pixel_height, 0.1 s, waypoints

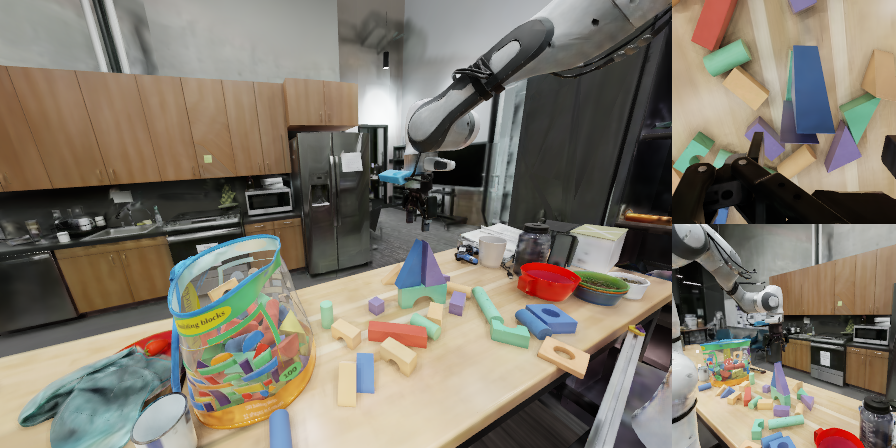R 232 208 649, -2 100 1, -17 -1 98, 88. Camera 475, -2 27 96, 100 7 0

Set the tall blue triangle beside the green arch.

R417226271499501498500
